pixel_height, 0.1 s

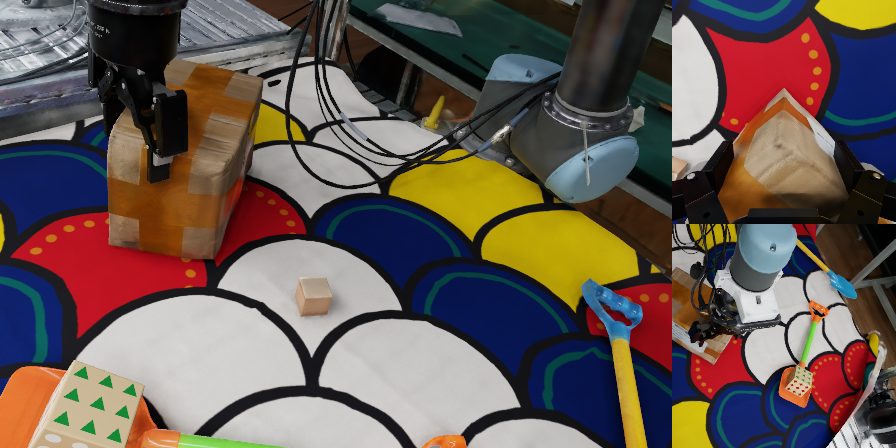R -135 346 493, 0 100 0, -67 0 74, 88. Camera 455, 13 61 78, 98 -21 0

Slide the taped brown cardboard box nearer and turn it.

R162157109500487500499
